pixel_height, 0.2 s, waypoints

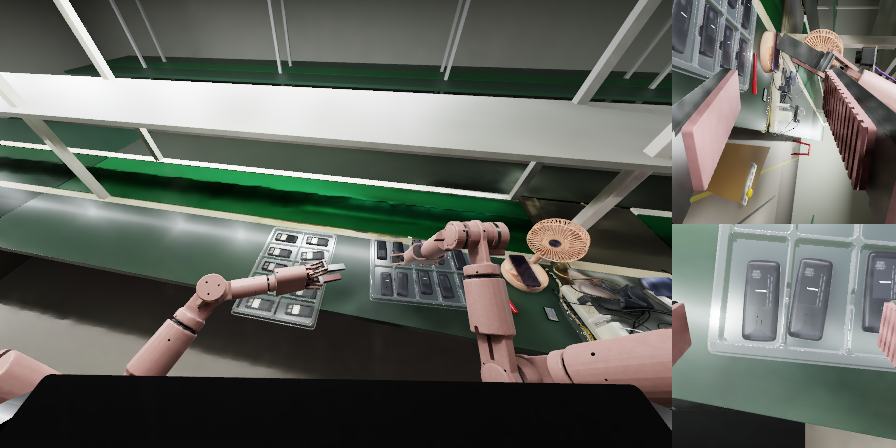R 237 647 444, 0 91 41, 100 1 -2, 81. L 2 591 378, 91 25 33, 23 -97 9, 40. Base. Camera 865, -1 71 70, 100 1 0

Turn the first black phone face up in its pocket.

R407266204 L339275259500500500501 B500500500
